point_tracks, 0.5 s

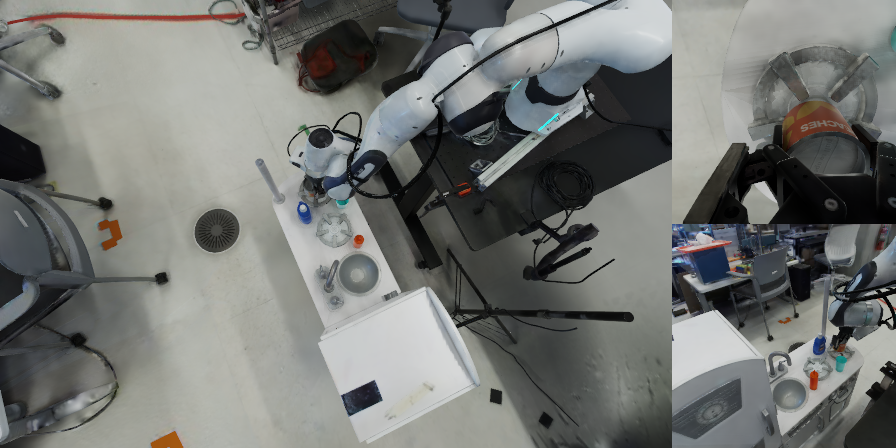R -84 -139 1280, -12 30 95, 36 90 -24, 65. Camera 1256, 0 -24 -97
0: (315.5, 172.7, 1.166)
1: (309.6, 176.9, 1.290)
2: (317.4, 196.9, 1.270)

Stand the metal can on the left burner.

0: (316.0, 171.5, 1.157)
1: (311.6, 180.7, 1.275)
2: (315.6, 190.8, 1.265)
